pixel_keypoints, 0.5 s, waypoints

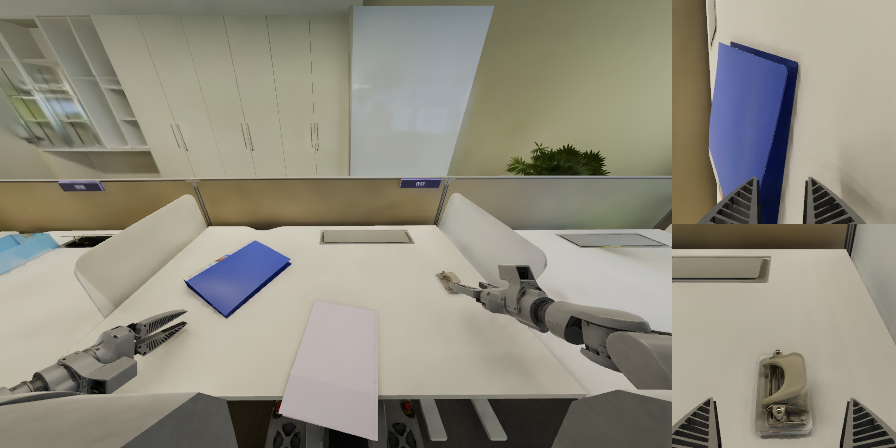R 449 210 641, -1 8 100, 100 0 1, 90. L -476 290 574, 28 -7 96, -11 99 11, 31. Base. Camera 582, 0 -87 -50

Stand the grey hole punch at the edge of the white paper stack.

R650607565607594552639593554 L314659611359638588360613583 B500500500
